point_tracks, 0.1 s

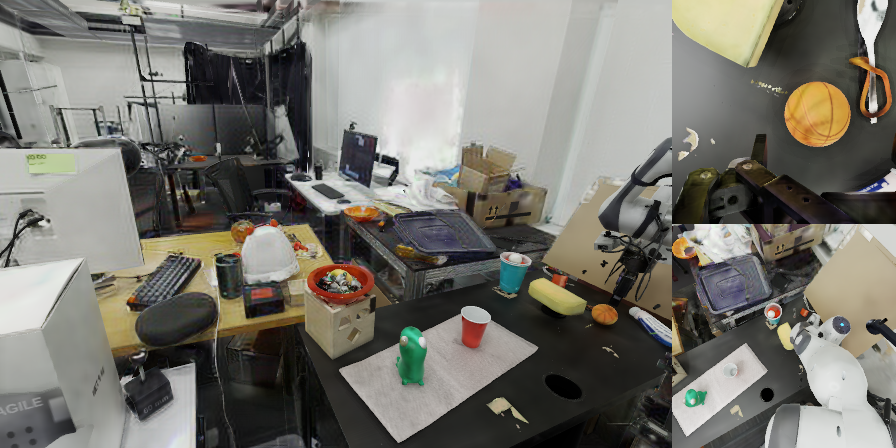R 816 219 952, -11 89 43, 72 -23 66, 86. Camera 618, 1 -94 -35
0: (635.5, 264.5, 0.900)
1: (611.8, 306.2, 0.917)
2: (617.4, 292.3, 0.986)

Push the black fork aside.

0: (632.3, 264.7, 0.907)
1: (607.8, 302.2, 0.942)
2: (612.0, 293.7, 0.984)
